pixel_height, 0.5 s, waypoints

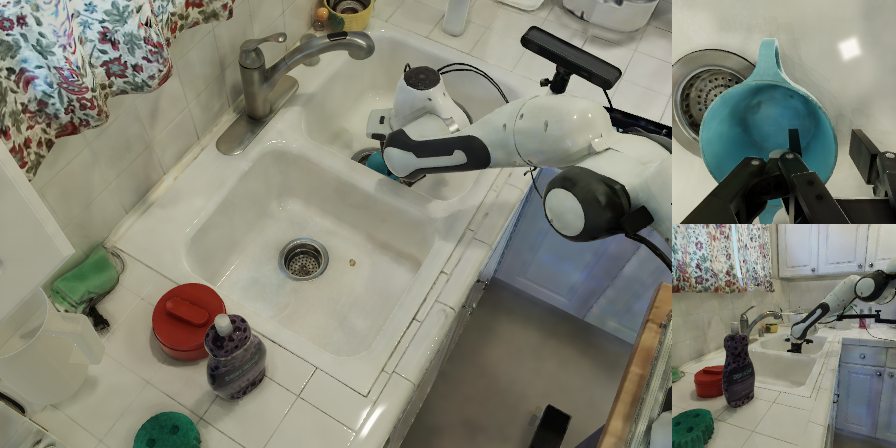R 144 1153 894, -4 100 8, 56 9 -82, 43. Camera 1007, 0 83 55, 100 0 0

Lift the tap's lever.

R402131050525490518499
